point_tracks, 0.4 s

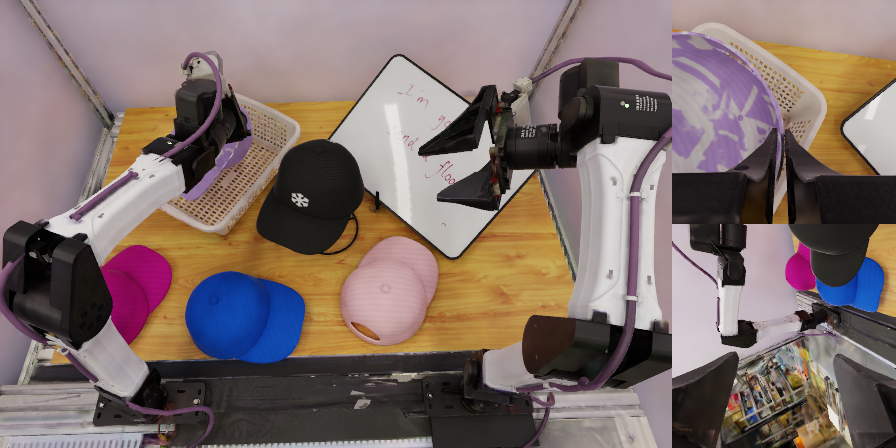R 145 -75 571, -84 -4 54, 41 62 67, 85. L -194 -218 827, 8 -62 78, 97 -13 -20, 4. Camera 847, -1 -49 -87
0: (533.0, 167.9, 0.506)
1: (429.8, 143.2, 0.536)
2: (447.3, 195.8, 0.606)
10: (223.5, 144.9, 0.734)
11: (246.2, 116.2, 0.825)
12: (235.4, 118.3, 0.830)

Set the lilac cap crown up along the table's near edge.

0: (548.8, 161.9, 0.498)
1: (445.7, 129.2, 0.526)
2: (456.5, 188.5, 0.595)
10: (220.8, 135.8, 0.669)
11: (244.7, 98.0, 0.749)
12: (235.4, 100.9, 0.755)
